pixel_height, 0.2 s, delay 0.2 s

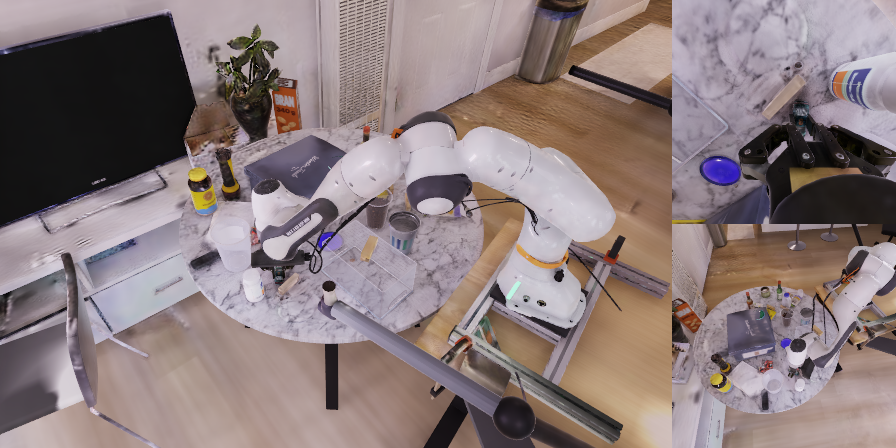R -176 1061 859, 0 100 -1, -100 0 -8, 26. Camera 1074, 0 70 71, 100 0 0

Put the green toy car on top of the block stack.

R279271024501500500474
